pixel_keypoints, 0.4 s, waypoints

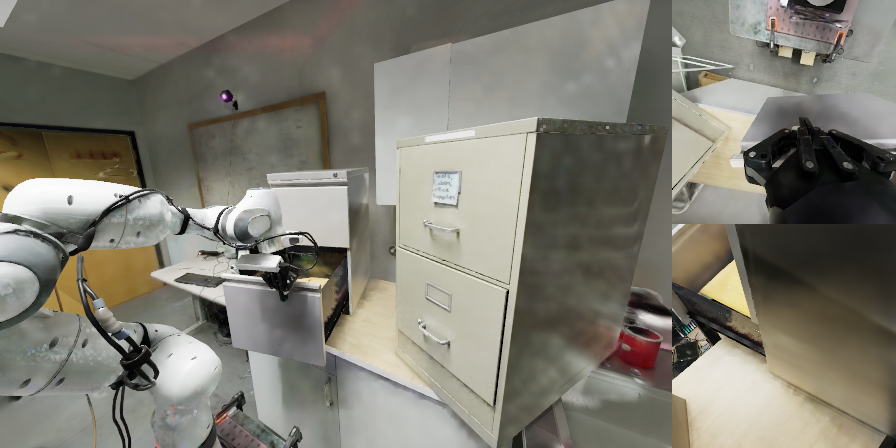R -164 229 798, 12 94 31, -92 -1 40, 5. Camera 706, -5 -97 -23

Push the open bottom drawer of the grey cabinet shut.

R434573490447618517442616511
